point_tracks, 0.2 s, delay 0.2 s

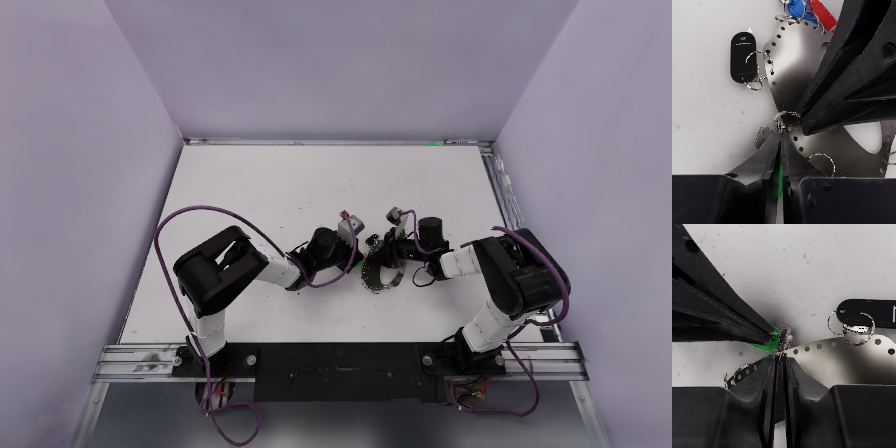R 107 93 905, -85 -8 52, 51 -36 78, 2. L 71 90 904, 76 -19 62, 62 47 -62, 3. Camera 854, 0 -52 -86
0: (413.2, 261.8, 0.842)
1: (371.1, 257.8, 0.896)
2: (374.3, 254.4, 0.914)
10: (328.3, 266.5, 0.830)
11: (363.2, 257.2, 0.897)
12: (357.7, 252.9, 0.911)

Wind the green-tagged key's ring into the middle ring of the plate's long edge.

0: (413.5, 261.7, 0.843)
1: (371.7, 257.7, 0.899)
2: (374.6, 254.7, 0.915)
10: (328.0, 267.8, 0.823)
11: (362.2, 257.6, 0.893)
12: (357.4, 254.0, 0.905)
